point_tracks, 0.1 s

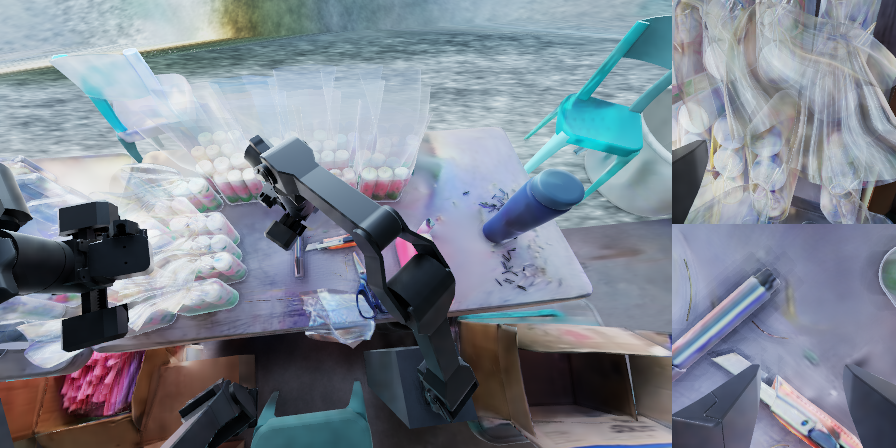R -67 -13 612, 6 30 95, 56 -80 22, 39. L -328 80 404, -10 26 96, 27 94 -22, 86. Camera 635, 0 -45 -89
0: (298.0, 198.8, 0.498)
1: (300.8, 228.6, 0.606)
2: (315.0, 209.1, 0.619)
10: (55.8, 267.8, 0.289)
11: (130.8, 308.8, 0.393)
12: (125.1, 242.7, 0.416)

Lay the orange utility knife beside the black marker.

0: (299.4, 196.8, 0.495)
1: (301.6, 228.7, 0.601)
2: (316.2, 206.4, 0.617)
10: (55.8, 267.9, 0.289)
11: (130.8, 308.8, 0.393)
12: (125.0, 242.8, 0.416)
